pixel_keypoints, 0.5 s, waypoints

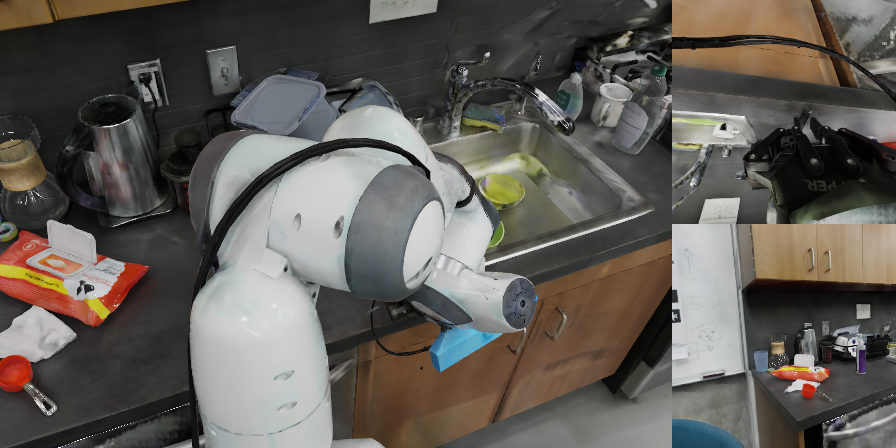R 116 136 1095, -38 9 92, -85 36 -39, 23. Camera 881, 2 -71 -70

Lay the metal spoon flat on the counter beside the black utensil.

R596609497573598499551614497
